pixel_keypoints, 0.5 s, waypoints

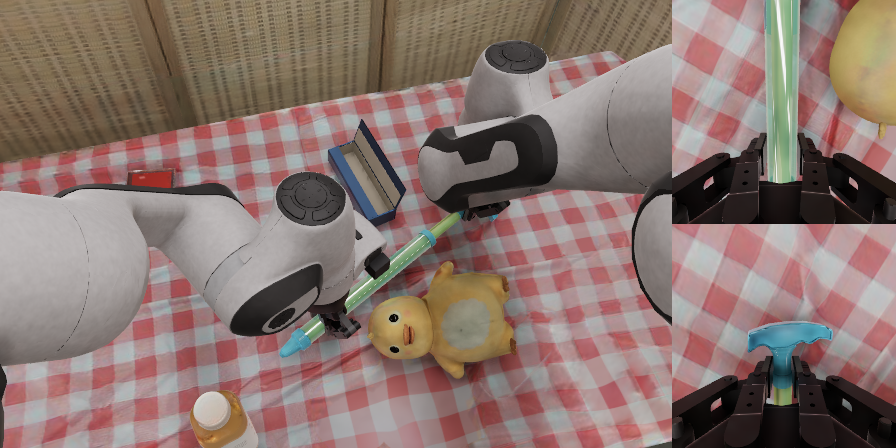R 208 -28 969, 1 50 86, 64 66 -39, 17. L -17 137 874, 2 50 87, 65 65 -39, 25. Camera 867, 0 -51 -86

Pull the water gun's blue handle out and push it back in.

R681366514657430508666441515 L483590481489651488481636477
